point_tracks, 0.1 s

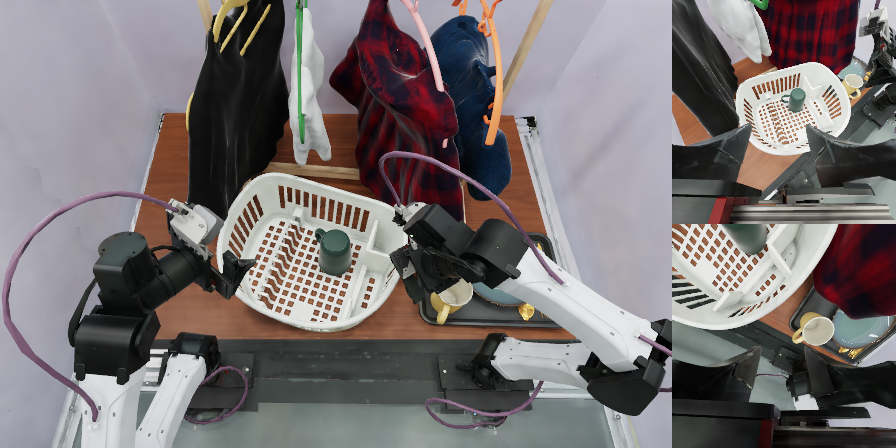R 171 109 794, -21 14 97, 86 -45 25, 70. L -181 38 708, 58 -50 64, 79 55 -28, 86. Camera 965, 1 -48 -88
0: (454.5, 279.7, 0.678)
1: (405.4, 291.7, 0.783)
2: (442.8, 268.9, 0.805)
10: (172.8, 287.6, 0.631)
11: (253.4, 263.6, 0.692)
12: (209.6, 228.9, 0.723)

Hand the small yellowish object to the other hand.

0: (466.0, 283.6, 0.667)
1: (412.4, 280.0, 0.775)
2: (450.6, 265.5, 0.793)
10: (172.8, 287.5, 0.631)
11: (253.6, 263.8, 0.692)
12: (209.4, 228.8, 0.723)
